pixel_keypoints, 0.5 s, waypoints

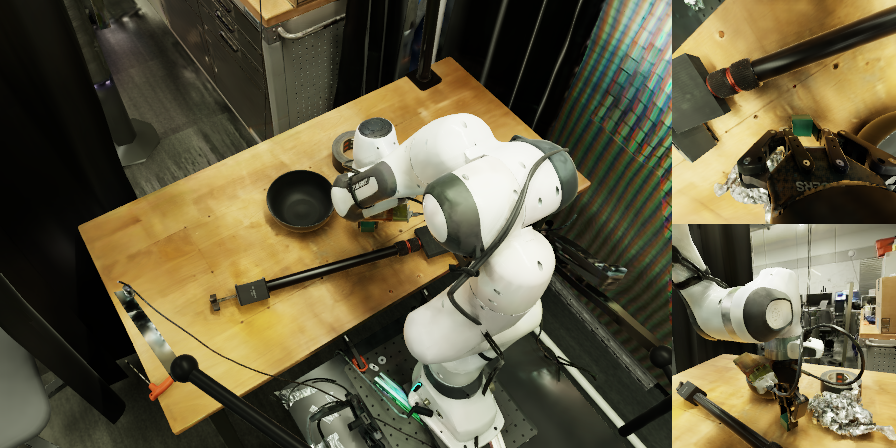R 79 -3 1438, -1 56 83, -100 -2 0, 34. Camera 1210, 0 -56 -83

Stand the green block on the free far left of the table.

R532434467533481469526480469
